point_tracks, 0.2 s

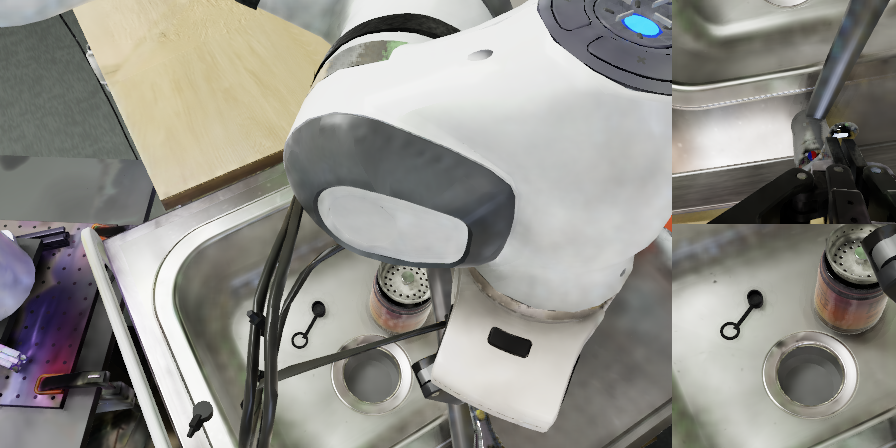R 124 146 454, 5 63 77, 95 -27 16, 5. Camera 610, 0 -53 -85
0: (508.0, 326.2, 0.362)
1: (466.1, 397.7, 0.452)
2: (492.5, 388.3, 0.456)

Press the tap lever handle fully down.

0: (490.4, 326.2, 0.383)
1: (453.1, 394.9, 0.474)
2: (479.5, 386.3, 0.478)
